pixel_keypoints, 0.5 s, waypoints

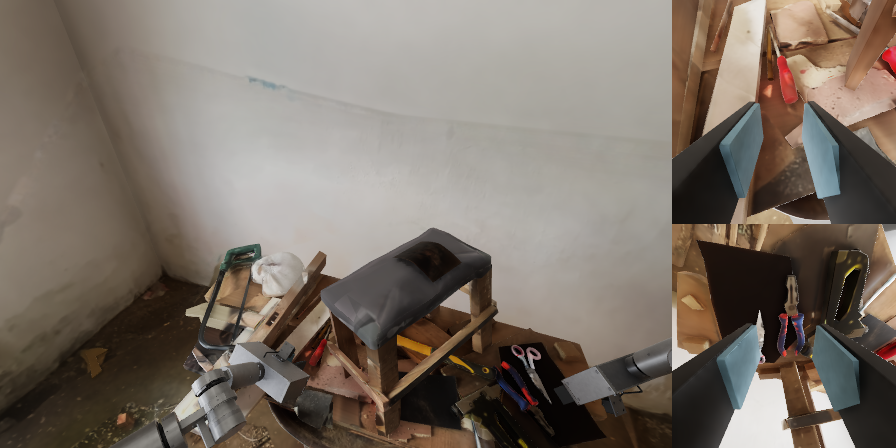R 484 342 653, -17 65 74, -95 10 -31, 41. L -100 339 779, 39 27 88, 82 32 -47, 29. Base. Camera 793, 1 -82 -57

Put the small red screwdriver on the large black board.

R783723500747743501723756499 L450715548483709548464695546 B500500500
